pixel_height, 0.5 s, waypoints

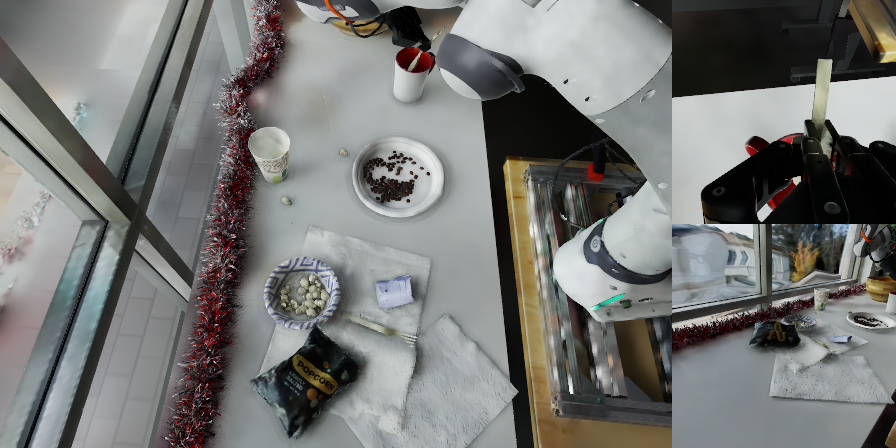R 207 689 820, 75 63 -18, -22 -2 -98, 11. Camera 851, 0 89 46, 100 0 0

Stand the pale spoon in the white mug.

R419054127502500501489
